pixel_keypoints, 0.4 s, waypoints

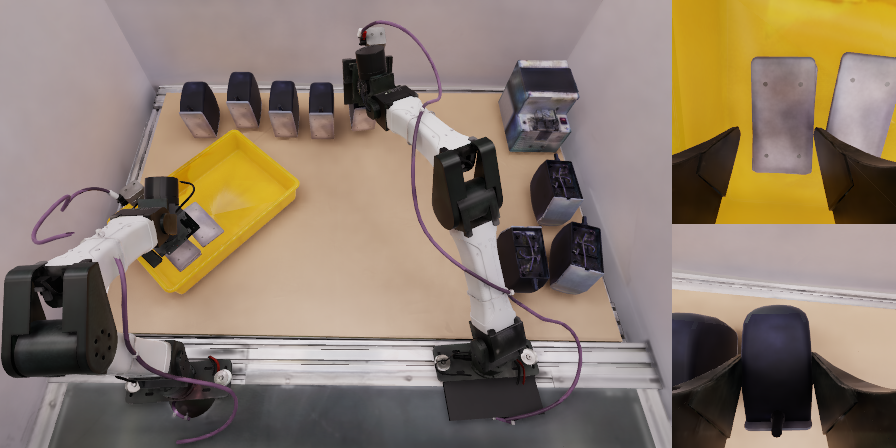R 69 -337 979, -9 -58 81, 99 -10 4, 61. L -376 44 896, -45 7 89, 63 -68 38, 69. Camera 842, -1 -47 -88

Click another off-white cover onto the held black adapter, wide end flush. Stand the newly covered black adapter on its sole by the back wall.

R537337525519319529543315527 L341526505351509503324547508
